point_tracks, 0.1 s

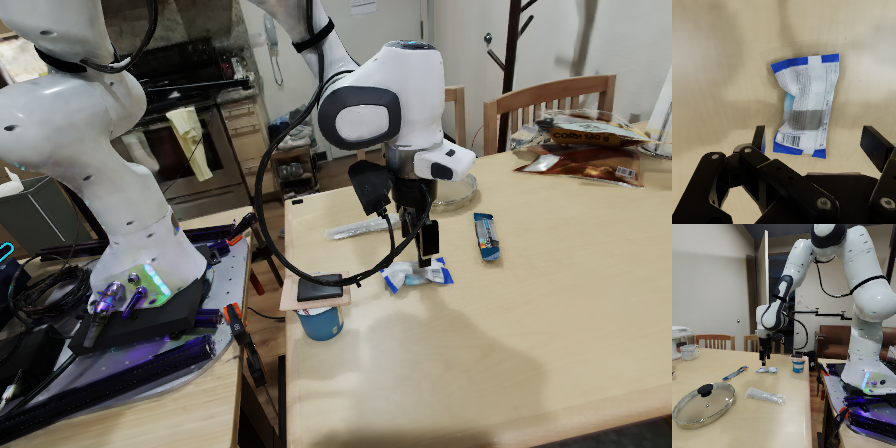R 148 50 628, 15 83 54, -14 -53 84, 88. Camera 475, -17 -82 -54
0: (414.2, 194.7, 0.563)
1: (426.2, 269.6, 0.583)
2: (406.3, 234.9, 0.673)

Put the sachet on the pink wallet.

0: (418.9, 202.3, 0.562)
1: (432.5, 276.6, 0.583)
2: (411.7, 240.7, 0.673)
